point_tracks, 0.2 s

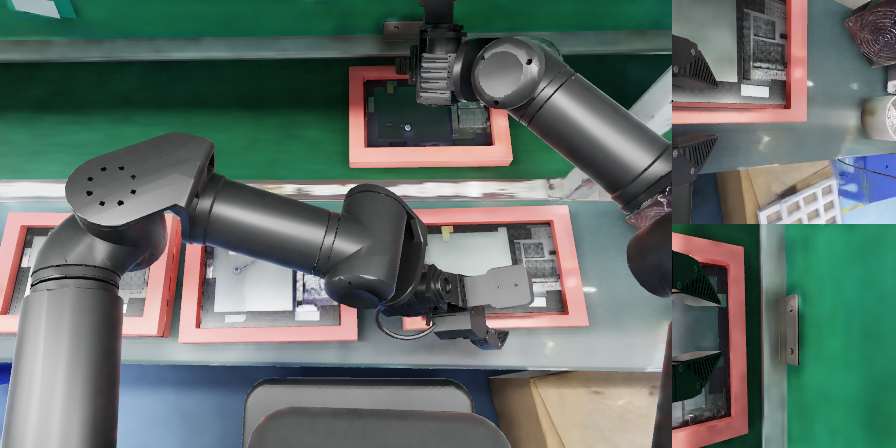R 155 -276 837, 4 -30 95, 100 0 -5, 45. L 254 146 758, 61 22 76, 2 95 -30, 44. Camera 852, -4 -31 -95
0: (435.0, 65.0, 0.723)
1: (405.8, 66.3, 0.838)
2: (443.3, 65.7, 0.835)
10: (465.6, 309.7, 0.667)
11: (499.0, 337.3, 0.748)
12: (494.1, 296.0, 0.768)

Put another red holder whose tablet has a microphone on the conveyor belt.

0: (435.2, 65.1, 0.723)
1: (406.0, 66.4, 0.838)
2: (443.3, 65.8, 0.836)
10: (460.1, 312.8, 0.690)
11: (492.9, 339.9, 0.771)
12: (488.1, 299.5, 0.791)
